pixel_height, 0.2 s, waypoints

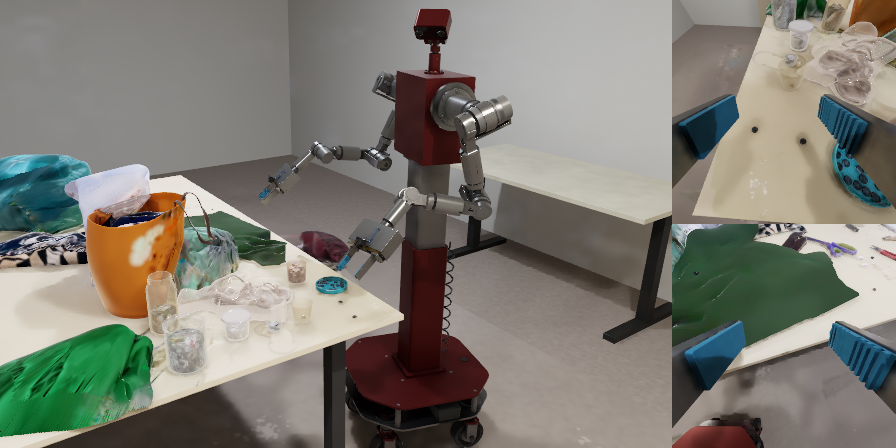R -292 735 2313, -73 65 -20, -27 0 96, 74. L 40 720 1582, -62 60 -50, -62 1 78, 74. Base. Head 51 47. Camera 843, 0 34 94, 100 0 0

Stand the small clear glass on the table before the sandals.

R264199108500500500500 L350270124500500500500 B521502487 E499500
